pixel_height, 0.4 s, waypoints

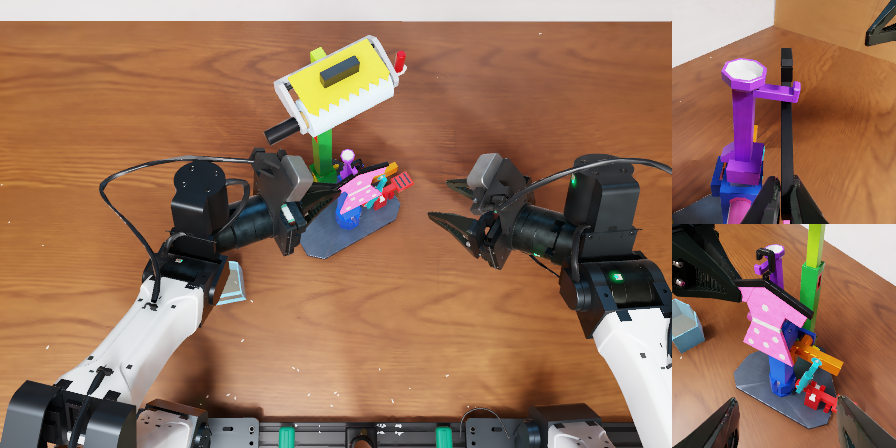R 138 662 262, -78 41 47, 51 -1 86, 44. L -8 695 288, 88 22 42, 45 -14 -88, 4. Camera 909, 0 94 33, 100 0 0

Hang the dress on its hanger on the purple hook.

R447203247500500500499 L331194210499501500496
